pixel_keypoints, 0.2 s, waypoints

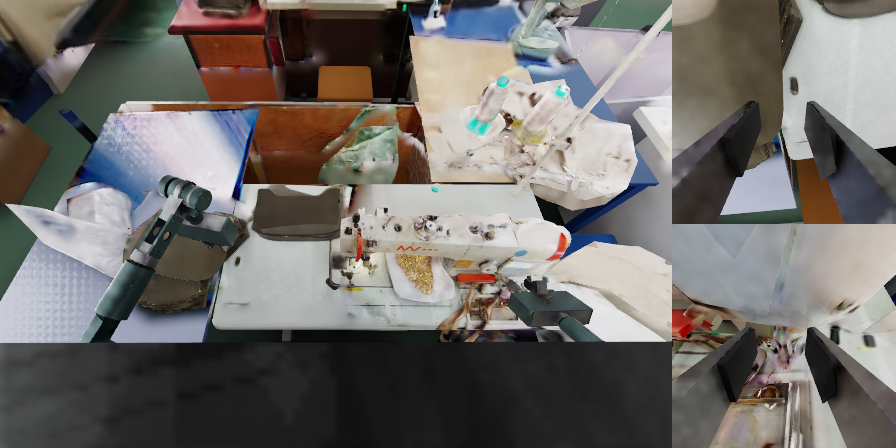R 532 176 842, -4 -33 94, 100 -3 3, 39. L -338 62 834, -2 48 88, 98 19 -9, 35. Base. Camera 886, 0 -48 -88

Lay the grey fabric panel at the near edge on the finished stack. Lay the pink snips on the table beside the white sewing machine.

R712626503674590503691589502 L367502500393535500373529501 B500500500
